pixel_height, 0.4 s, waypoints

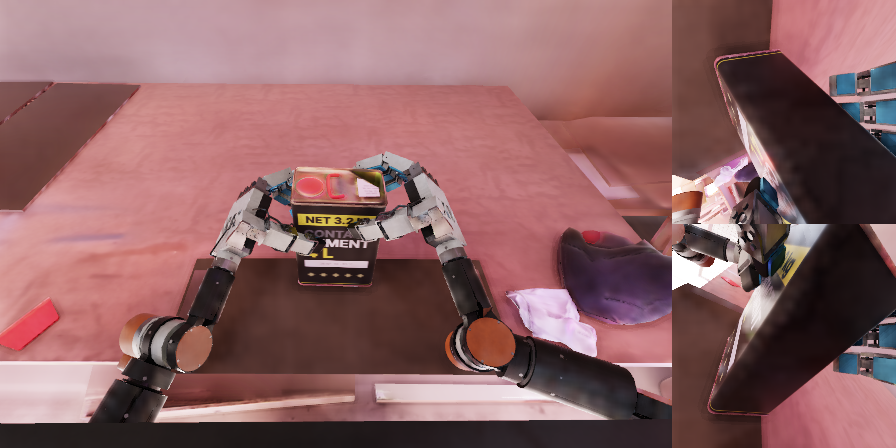R 48 414 414, -83 55 7, -18 -15 -97, 82, tips -98 -45 146, -131 -157 145, -97 -164 142, -62 -169 138. L -44 455 418, 80 59 7, -17 10 98, 82, tips -100 37 147, -123 153 144, -89 159 142, -53 160 135. Base. Head 0 47. Camera 642, 0 73 68, 100 -1 0

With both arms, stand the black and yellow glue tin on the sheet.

R362221229500502500452t500500500i500500500 L311233187500502500452t499500500i500500500m500501500r500500500 B500500500 E500499
